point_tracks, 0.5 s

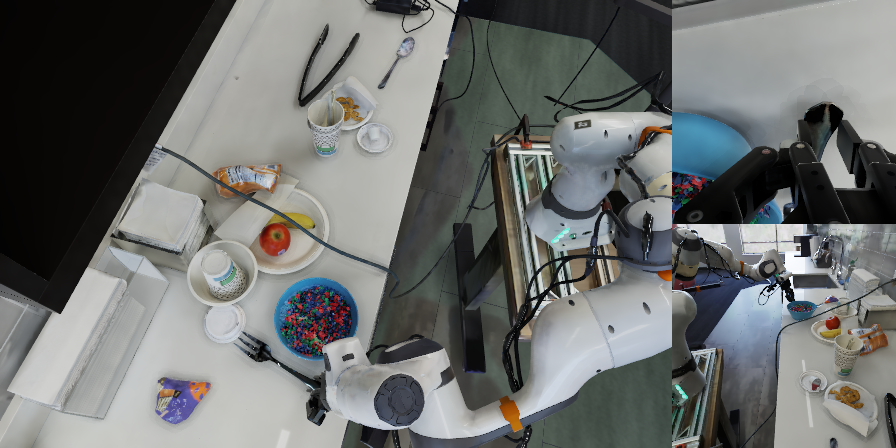R -40 325 947, -37 24 89, -47 78 -41, 26. Camera 1027, -1 -45 -90
0: (339.0, 389.9, 0.840)
1: (321.8, 375.3, 0.957)
2: (310.7, 396.4, 0.938)

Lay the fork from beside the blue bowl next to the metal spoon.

0: (341.8, 383.7, 0.770)
1: (320.7, 374.1, 0.883)
2: (315.5, 384.1, 0.875)
